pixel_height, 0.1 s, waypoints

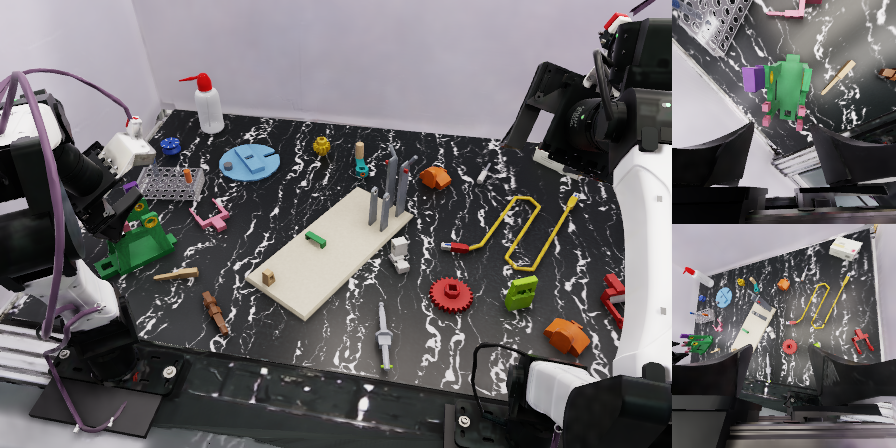R 271 386 549, -3 52 85, 94 30 -15, 89. L -400 595 642, 22 89 40, 67 16 -73, 90. Camera 716, 0 69 72, 100 0 0

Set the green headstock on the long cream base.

R543148330 L112218114495504498500
